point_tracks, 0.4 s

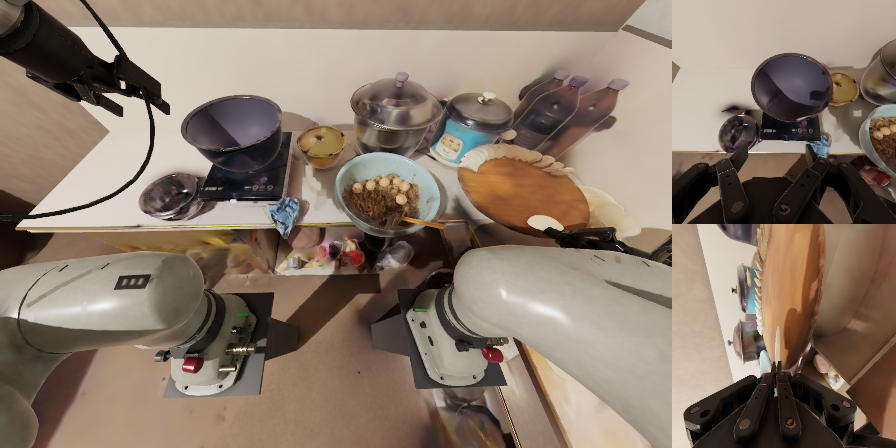R 575 23 503, -43 -51 74, 16 77 62, 3. L -378 -224 375, -1 4 100, 100 -4 1, 88. Camera 606, 1 -52 -86
0: (621.9, 262.4, 0.414)
1: (554.3, 229.2, 0.496)
2: (549.6, 235.6, 0.511)
10: (57.1, 54.4, 0.255)
11: (173.1, 110.1, 0.376)
12: (118.0, 112.2, 0.375)

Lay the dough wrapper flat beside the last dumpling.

0: (640.1, 257.8, 0.389)
1: (565.5, 223.9, 0.471)
2: (560.3, 230.6, 0.485)
